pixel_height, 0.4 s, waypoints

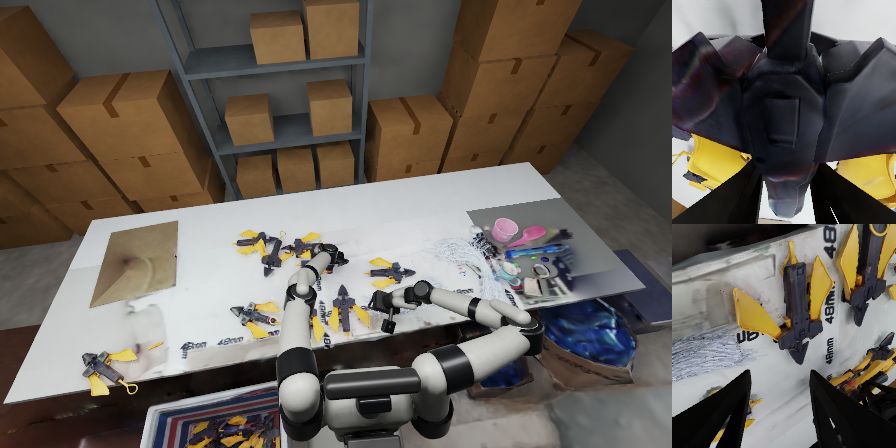R 124 1062 457, -47 87 15, -87 -48 5, 43. L -121 1117 691, -29 95 13, 5 15 -99, 32. Camera 1234, -2 77 64, 100 2 0

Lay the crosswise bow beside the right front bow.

R390303190510507511501 L328267072499498500483
